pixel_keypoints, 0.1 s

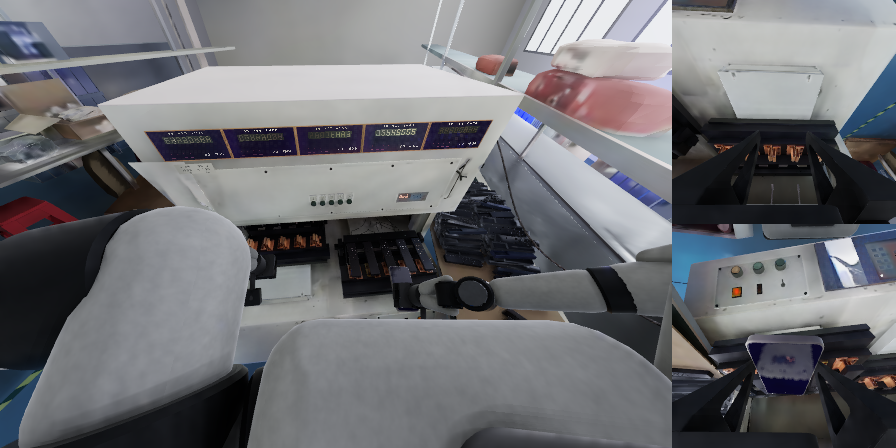R 224 232 601, -4 39 92, -100 -6 -2, 72. L -237 168 631, -3 50 87, -99 7 -8, 56. Base. Camera 715, 0 -70 -72

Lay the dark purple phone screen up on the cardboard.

R606600496596605495574601499 L417557500 B500500500
